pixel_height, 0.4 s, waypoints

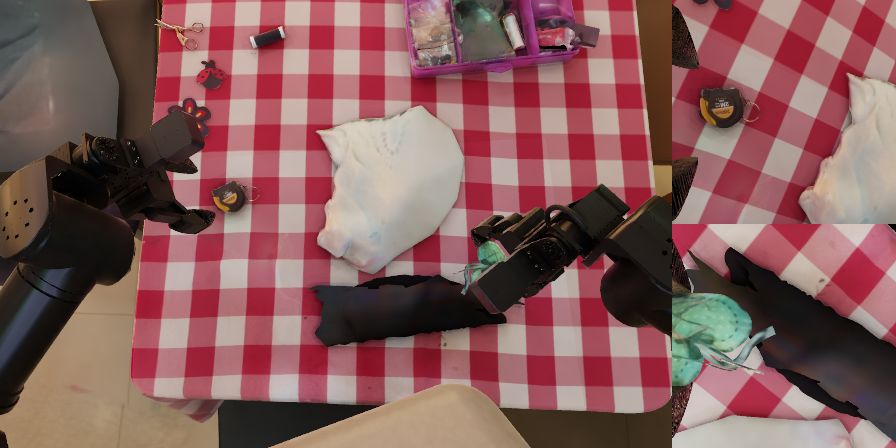R 237 928 149, -17 99 -1, -61 -9 78, 66. L -198 897 250, 39 91 16, 40 -1 -92, 69. Camera 995, 0 98 22, 100 0 0

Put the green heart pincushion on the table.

R543227065500456490459 L180190140504512492511
